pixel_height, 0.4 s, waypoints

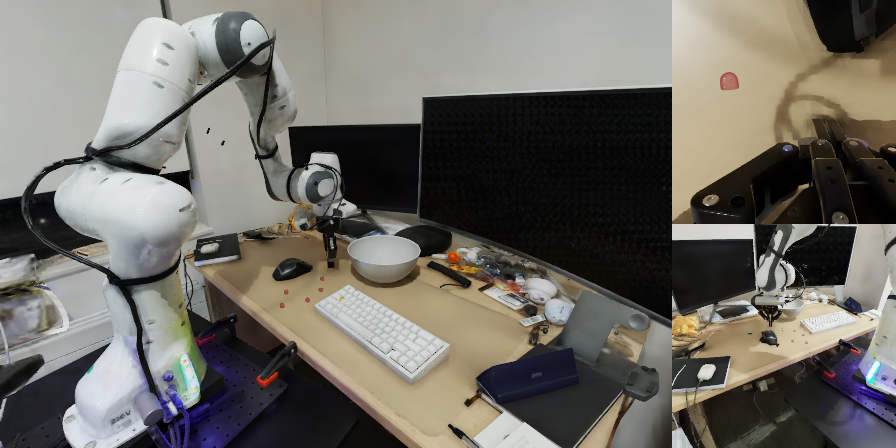R -35 483 975, 1 100 1, -17 -1 99, 7. Camera 503, -1 34 94, 100 4 0

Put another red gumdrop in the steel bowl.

R338231134499500501494
